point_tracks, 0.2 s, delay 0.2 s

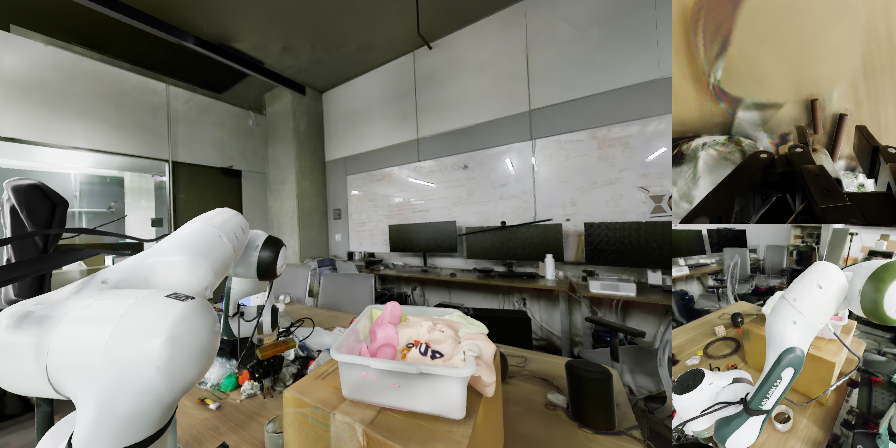R -250 589 1004, 5 100 -2, -78 3 -62, 36. Camera 602, -5 -100 1
0: (265.9, 352.3, 1.007)
1: (274.4, 382.6, 1.021)
2: (260.1, 388.5, 0.987)

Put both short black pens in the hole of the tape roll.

0: (264.8, 357.1, 1.003)
1: (274.2, 386.6, 1.022)
2: (258.0, 394.1, 0.980)
